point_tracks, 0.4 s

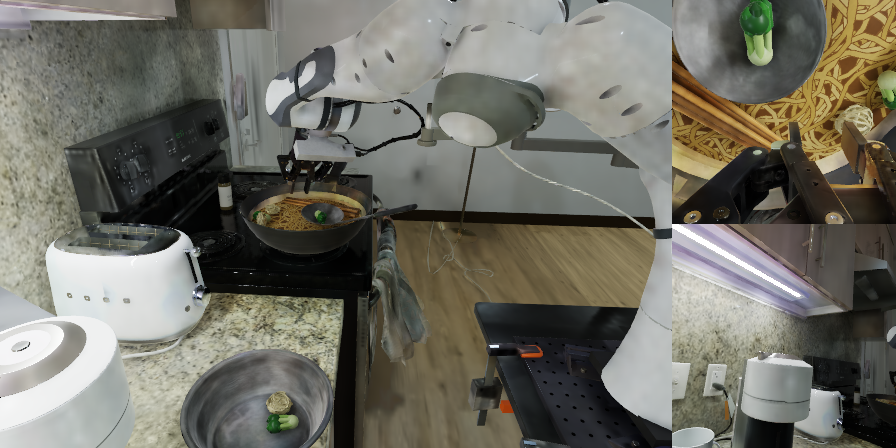R -94 -91 1046, -24 75 61, -93 1 -38, 36. Camera 491, 0 -91 -41
0: (308.6, 147.4, 0.972)
1: (309.6, 188.5, 1.057)
2: (288.3, 188.1, 1.035)

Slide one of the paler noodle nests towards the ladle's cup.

0: (291.0, 149.6, 1.014)
1: (290.9, 189.2, 1.097)
2: (270.0, 185.9, 1.080)
